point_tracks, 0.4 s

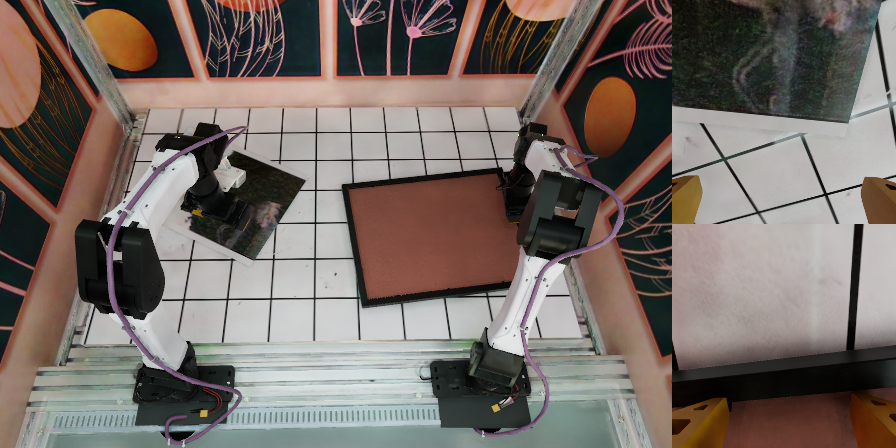R 443 -48 1094, 15 44 88, 1 89 -45, 60. L -255 -12 956, 1 46 89, 93 31 -17, 78. Camera 948, 0 -50 -87
0: (521.9, 179.9, 0.988)
1: (508.2, 191.5, 1.112)
2: (514.1, 219.2, 1.076)
10: (205.8, 190.0, 0.849)
11: (240.6, 225.7, 0.948)
12: (201.0, 211.8, 0.964)

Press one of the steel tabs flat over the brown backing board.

0: (516.8, 188.7, 1.005)
1: (500.1, 204.2, 1.127)
2: (511.4, 229.9, 1.084)
10: (205.8, 190.1, 0.849)
11: (240.8, 225.8, 0.947)
12: (200.7, 211.8, 0.964)
